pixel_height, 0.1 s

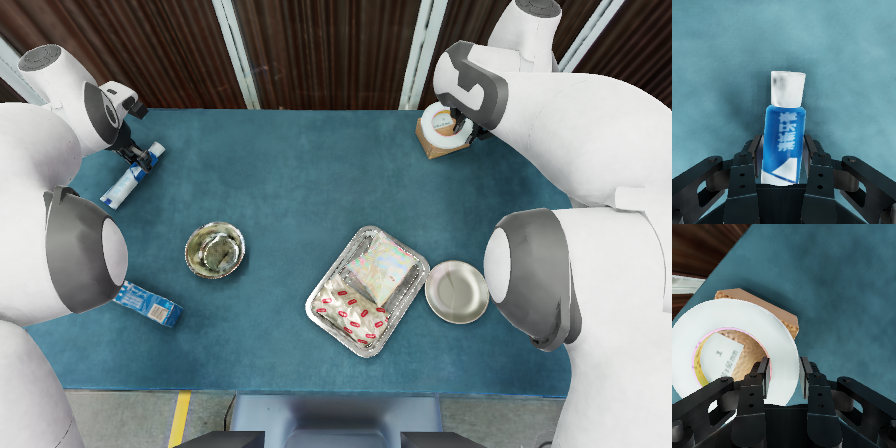R 290 752 526, -4 100 0, 70 3 -72, 26. L -477 803 481, 1 100 0, 88 0 -48, 35. Camera 834, -1 93 37, 100 1 0

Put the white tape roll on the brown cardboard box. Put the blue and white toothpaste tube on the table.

R469131082500497496474 L136163034500495500465
